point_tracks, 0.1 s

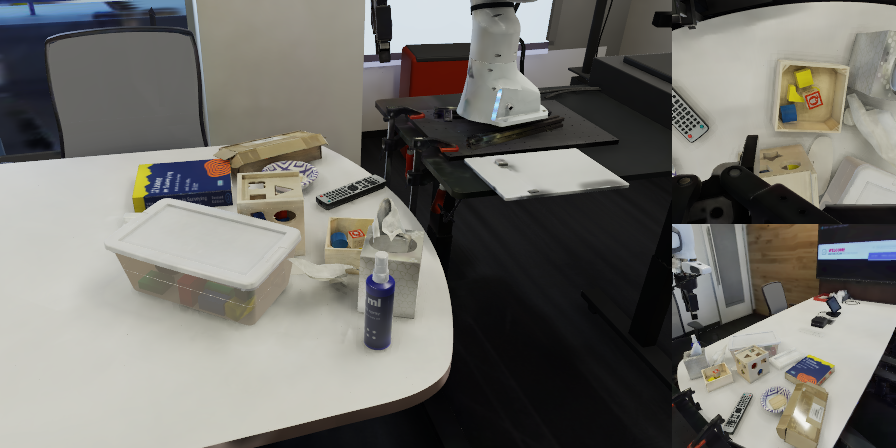R 93 -323 1244, 10 90 42, 2 42 -91, 88. Camera 786, 1 -86 -52
0: (379.5, -6.2, 1.194)
1: (381.4, 53.7, 1.293)
2: (386.0, 63.8, 1.195)

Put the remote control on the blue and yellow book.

0: (377.7, -1.4, 1.205)
1: (379.6, 57.9, 1.301)
2: (384.4, 67.5, 1.211)
